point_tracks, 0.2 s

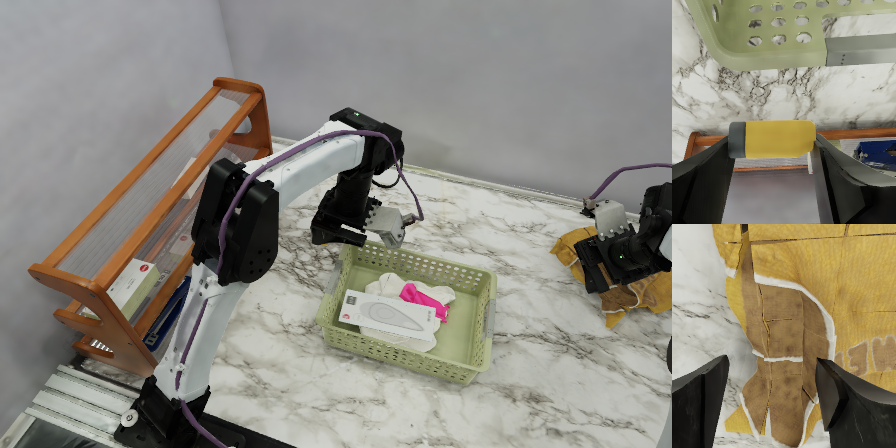R 539 110 861, 3 24 97, 94 -33 5, 65. L -20 12 834, -11 64 76, -35 69 -64, 54. Camera 753, 0 -66 -75
0: (644.9, 270.9, 0.745)
1: (586.0, 286.2, 0.859)
2: (624.5, 272.0, 0.863)
10: (332.7, 186.3, 0.743)
11: (318.7, 244.0, 0.810)
12: (332.7, 217.1, 0.858)

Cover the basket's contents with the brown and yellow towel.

0: (644.6, 272.1, 0.745)
1: (584.8, 288.1, 0.858)
2: (623.7, 274.2, 0.864)
10: (351.8, 195.1, 0.707)
11: (347.5, 247.7, 0.787)
12: (352.6, 234.1, 0.808)
